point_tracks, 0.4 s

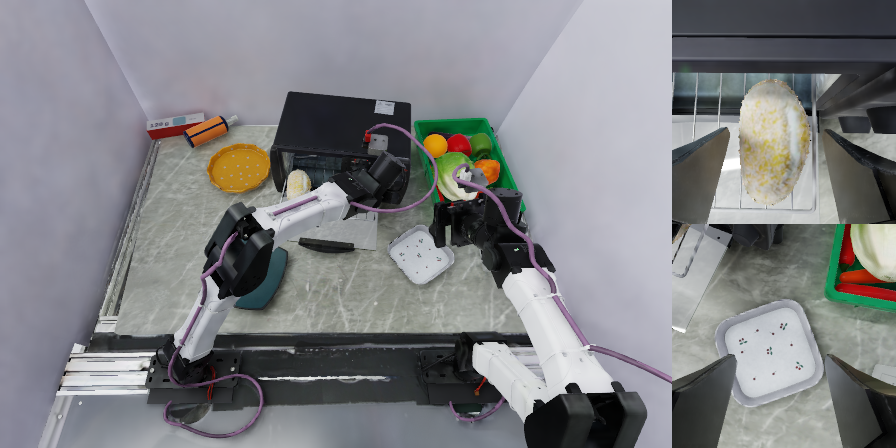R 259 1 803, -24 -37 90, 96 -22 16, 74. L 75 -103 905, 6 -43 90, 99 11 -2, 79. Camera 855, 2 -51 -86
0: (478.6, 246.2, 0.695)
1: (428.7, 228.8, 0.795)
2: (465.4, 220.0, 0.810)
10: (365.4, 201.6, 0.797)
11: (383.5, 186.9, 0.904)
12: (345.9, 182.9, 0.906)

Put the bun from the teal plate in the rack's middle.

0: (478.6, 246.1, 0.694)
1: (428.7, 228.7, 0.795)
2: (465.4, 219.9, 0.810)
10: (364.3, 209.9, 0.697)
11: (383.8, 197.6, 0.810)
12: (341.6, 193.4, 0.811)
